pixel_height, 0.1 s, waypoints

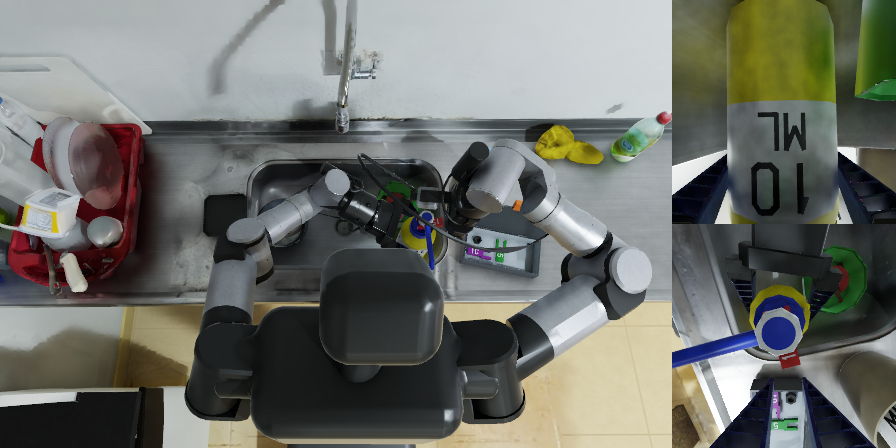R 262 970 349, -14 99 5, 19 -2 98, 29. L 215 1105 350, 84 45 -29, 33 0 94, 88. Camera 1218, 0 94 33, 100 0 0

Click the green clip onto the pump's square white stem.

R465232219507558503501 L418237113500500500461
